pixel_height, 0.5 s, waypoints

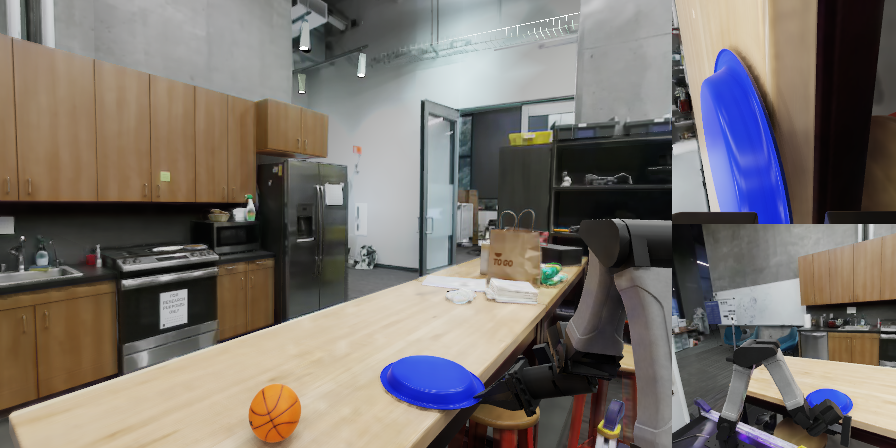R 298 396 688, -66 48 58, 35 88 -32, 5. Camera 406, 0 7 100, 100 -2 0

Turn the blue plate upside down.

R481399011498499501495
